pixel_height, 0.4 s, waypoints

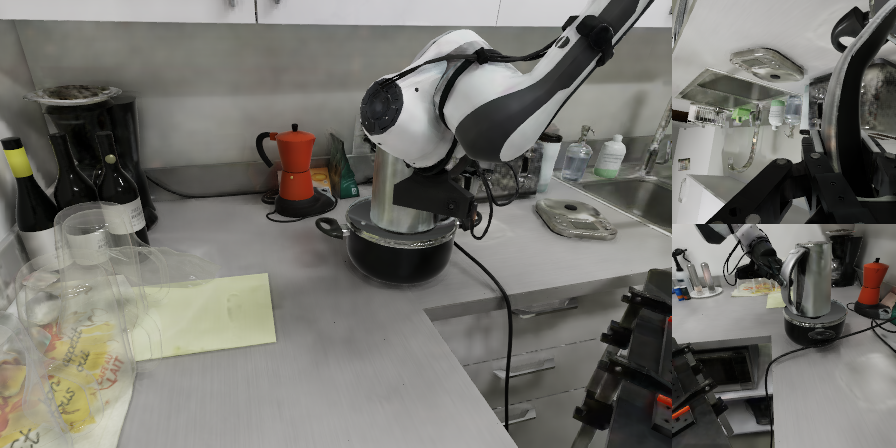R 264 262 711, 62 48 62, -75 12 65, 27. Camera 509, 1 47 88, 100 -2 0

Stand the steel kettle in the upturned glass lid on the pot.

R471178238500497501474
